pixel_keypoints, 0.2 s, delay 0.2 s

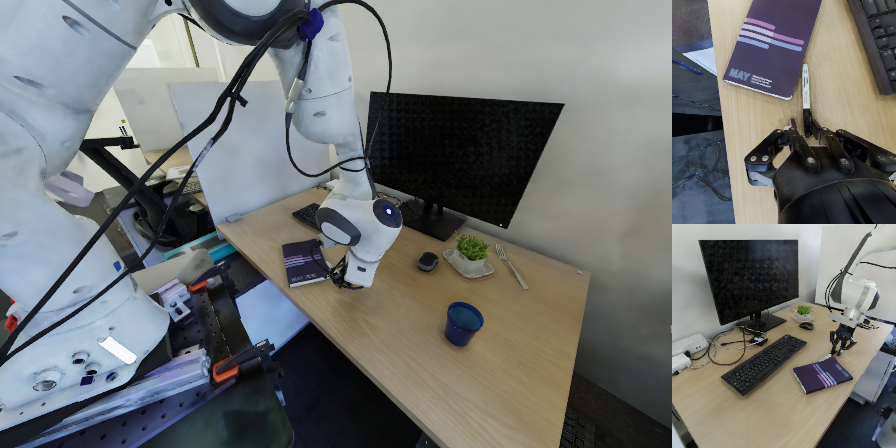R 26 178 747, -22 58 78, 83 -30 47, 33. Camera 567, -2 -84 -54

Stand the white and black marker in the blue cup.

R521559505507587516512582495
